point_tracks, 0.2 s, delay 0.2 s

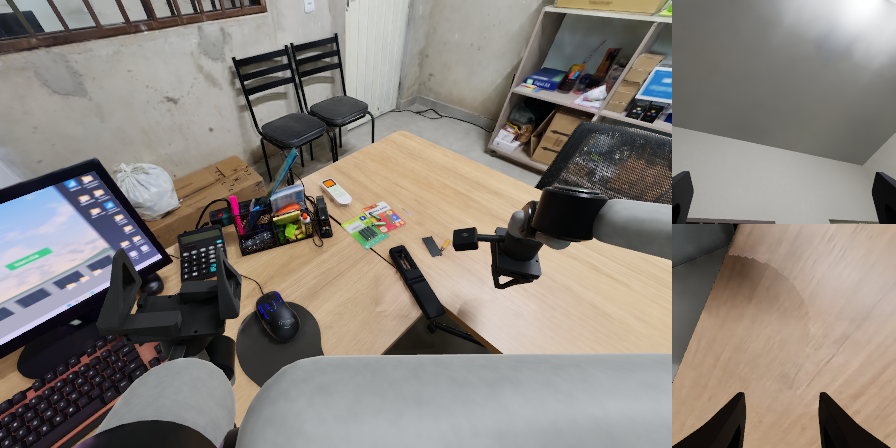R 335 109 555, 8 71 70, 34 -68 65, 36. L -175 38 289, 16 -85 -50, 96 1 28, 89. Base. Camera 602, -2 -70 -72
0: (524.0, 238.0, 0.471)
1: (500.7, 288.7, 0.537)
2: (499.2, 266.6, 0.573)
10: (185.7, 332.8, 0.349)
11: (226.9, 258.4, 0.305)
12: (110.9, 261.3, 0.274)
base: (0.000, 0.000, 0.000)

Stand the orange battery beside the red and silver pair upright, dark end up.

0: (523.9, 238.0, 0.471)
1: (500.6, 288.8, 0.537)
2: (499.2, 266.6, 0.573)
10: (185.3, 332.8, 0.349)
11: (226.5, 258.2, 0.304)
12: (110.4, 261.1, 0.274)
base: (0.019, 0.003, -0.001)
